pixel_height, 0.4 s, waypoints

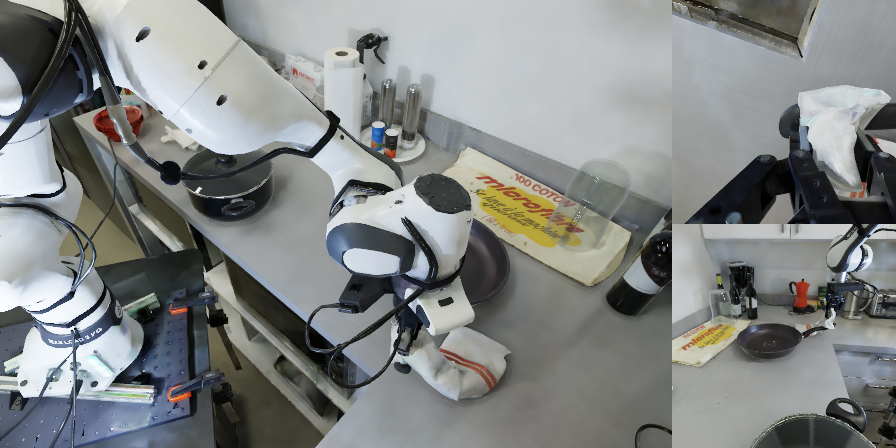R 125 643 363, -1 100 0, 41 0 91, 33. Camera 779, 0 70 72, 100 0 0

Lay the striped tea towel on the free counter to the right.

R410332171500501500467
